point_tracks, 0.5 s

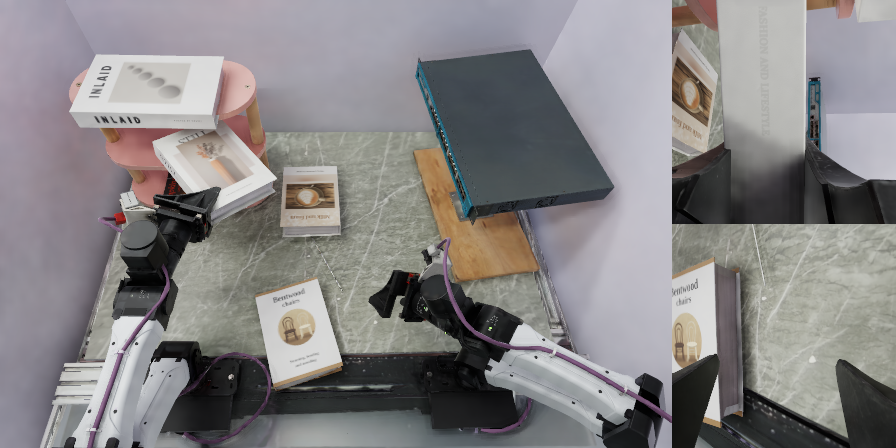R 121 166 900, -51 -26 82, 82 14 56, 88. L -248 -52 812, 16 -78 60, 21 -57 -80, 39. Camera 966, 2 -52 -85
0: (428.0, 323.9, 0.801)
1: (371.7, 297.8, 0.870)
2: (407.9, 299.7, 0.930)
10: (189.6, 247.1, 0.740)
11: (211.9, 188.8, 0.789)
12: (212.8, 206.9, 0.836)

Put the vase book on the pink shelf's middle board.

0: (423.4, 309.4, 0.802)
1: (374.5, 268.3, 0.860)
2: (398.5, 289.9, 0.929)
10: (203.3, 224.2, 0.795)
11: (195.5, 171.4, 0.840)
12: (200.2, 186.7, 0.880)
